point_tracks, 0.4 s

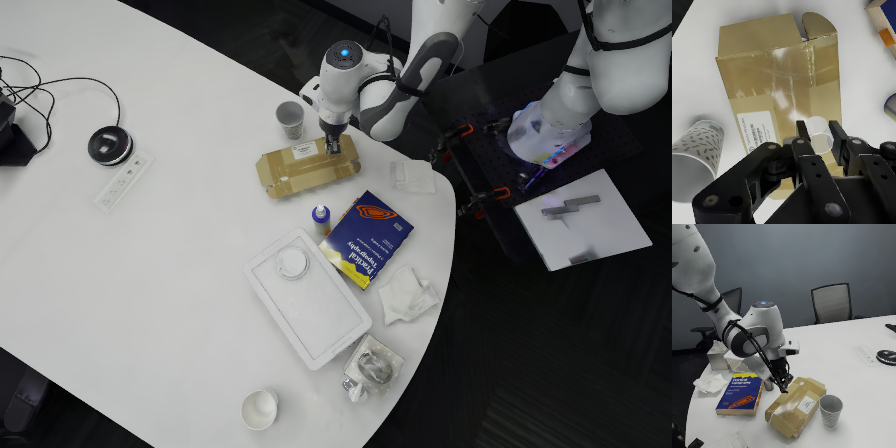R -17 -216 1024, -9 31 95, 13 95 -30, 23. Camera 1096, 0 -28 -96
0: (333.4, 121.7, 0.911)
1: (328.8, 139.6, 1.031)
2: (330.8, 153.3, 1.018)

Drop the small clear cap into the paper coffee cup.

0: (313.8, 102.0, 0.923)
1: (314.3, 124.0, 1.042)
2: (314.4, 132.4, 1.033)
